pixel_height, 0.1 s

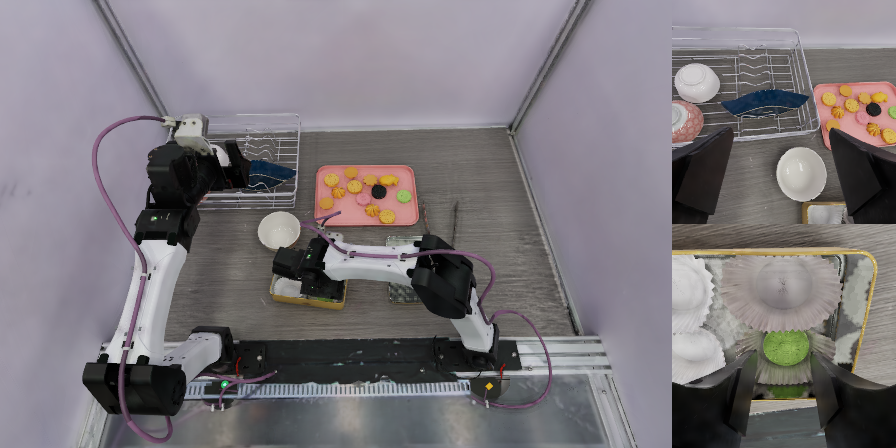R -49 903 328, 7 94 34, 99 -1 -16, 48. L -254 622 522, 17 29 94, 98 -14 -13, 90. Camera 944, -2 86 50, 100 2 0

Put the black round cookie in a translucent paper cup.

R324288057501500500499 L226162322
